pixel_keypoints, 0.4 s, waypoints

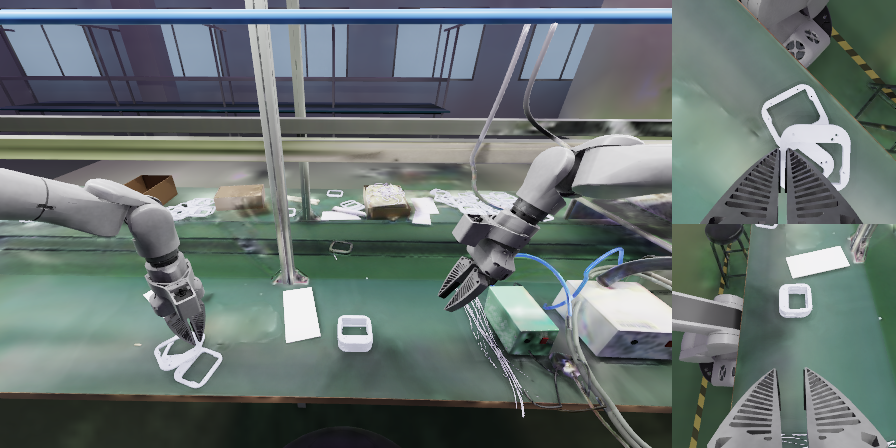R 259 175 627, -41 79 45, -1 -50 87, 33. L -348 281 670, 1 87 49, -72 34 -60, 6. Base. Camera 627, 0 -86 -50

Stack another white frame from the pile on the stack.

R645556500616627495607599504 L346609495357666502363659495
